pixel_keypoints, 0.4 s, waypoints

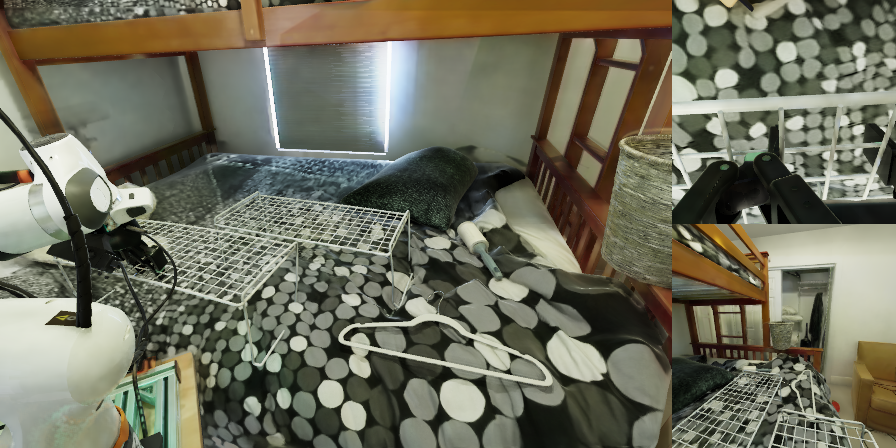R -426 111 764, 11 71 69, -93 -16 32, 57. Camera 626, -5 -87 -49

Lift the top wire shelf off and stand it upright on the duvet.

R291525504324584502312579487
